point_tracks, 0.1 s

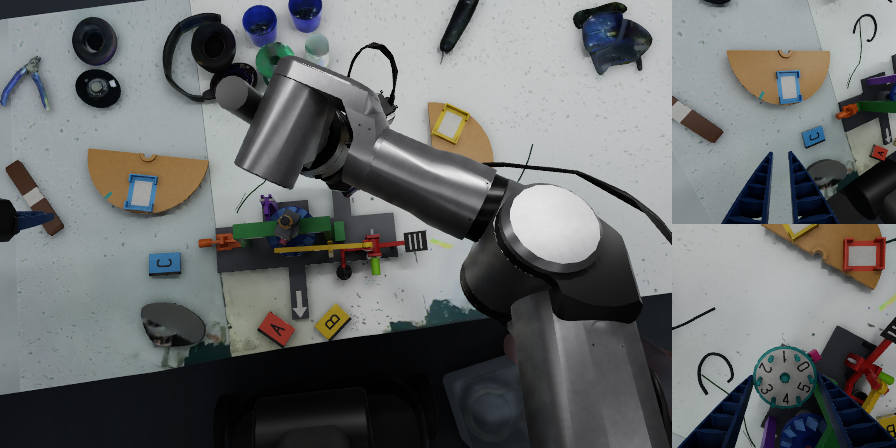R 4 -93 746, 20 2 98, 58 80 -13, 63. L -438 -10 693, 34 -8 94, 94 13 -33, 15. Camera 859, 0 -17 -99
0: (321.0, 153.2, 0.628)
1: (323.3, 145.5, 0.751)
2: (353.6, 186.5, 0.740)
10: (-49.2, 223.7, 0.581)
11: (49.5, 218.5, 0.688)
12: (32.2, 215.5, 0.699)

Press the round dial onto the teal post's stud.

0: (321.3, 155.0, 0.634)
1: (325.8, 150.2, 0.756)
2: (351.3, 184.8, 0.747)
10: (-49.1, 223.6, 0.581)
11: (49.4, 218.4, 0.688)
12: (32.4, 215.5, 0.699)
